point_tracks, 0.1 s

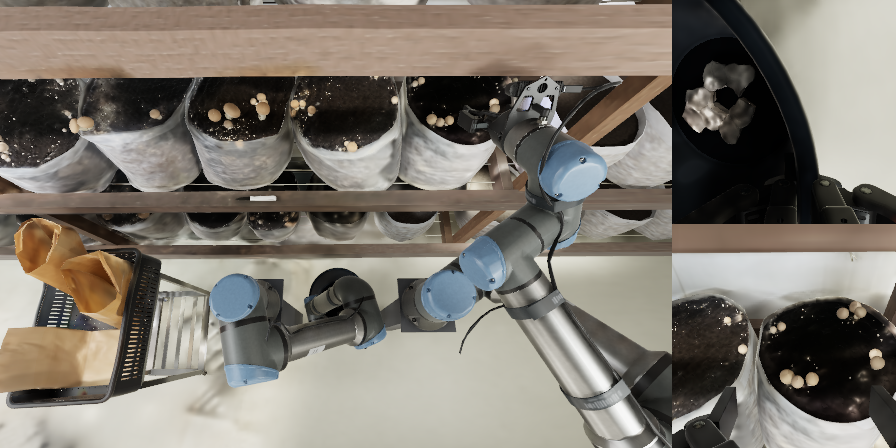R 327 -252 681, -2 -60 80, 100 -2 1, 88. L 26 517 1623, -1 18 98, 10 98 -18, 8. Camera 1931, 0 -35 -94
0: (511.2, 128.7, 0.585)
1: (460.8, 109.6, 0.680)
2: (509.6, 108.7, 0.681)
10: (341.7, 326.2, 1.505)
11: (341.3, 325.6, 1.621)
12: (340.7, 320.1, 1.626)

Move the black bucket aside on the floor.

10: (341.6, 326.2, 1.510)
11: (341.1, 324.9, 1.626)
12: (340.7, 320.9, 1.630)
